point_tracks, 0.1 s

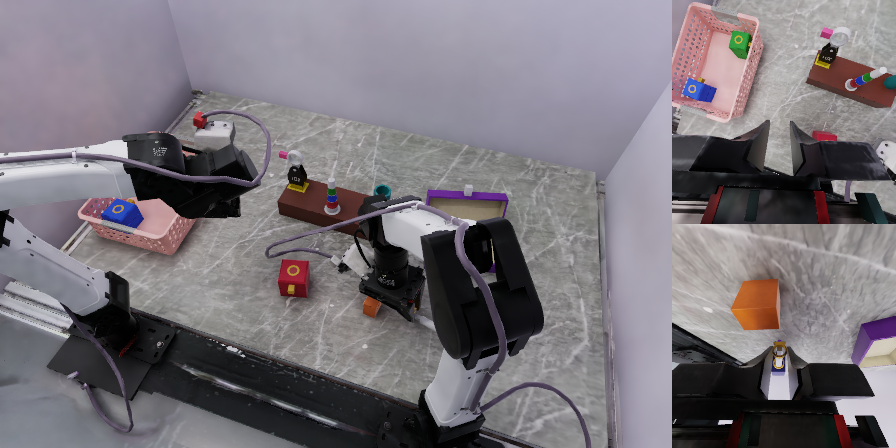R 139 164 841, 11 66 75, 50 -68 53, 23. L -206 -43 814, 0 -22 97, 100 4 1, 33. Camera 799, -1 -62 -78
0: (410.5, 274.0, 0.752)
1: (404.6, 319.2, 0.830)
2: (413.8, 301.5, 0.853)
10: (205.5, 213.7, 0.697)
11: (238.4, 201.1, 0.814)
12: (209.4, 200.0, 0.814)

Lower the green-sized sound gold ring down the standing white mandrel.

0: (404.1, 262.7, 0.729)
1: (397.7, 303.9, 0.816)
2: (403.1, 296.0, 0.826)
10: (182.3, 174.5, 0.697)
11: (222.7, 173.8, 0.815)
12: (194.1, 171.4, 0.817)
